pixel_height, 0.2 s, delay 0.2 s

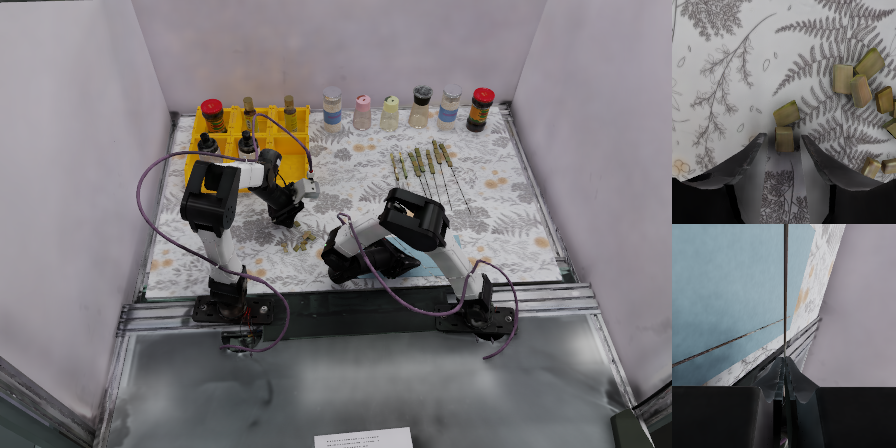R 204 1108 724, 75 43 50, 35 -90 25, 1. L -129 1133 878, 54 84 11, 19 0 -98, 26. Camera 1155, 0 79 61, 100 0 0

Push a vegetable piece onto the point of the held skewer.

R415261047500500500499 L291220022500500500496
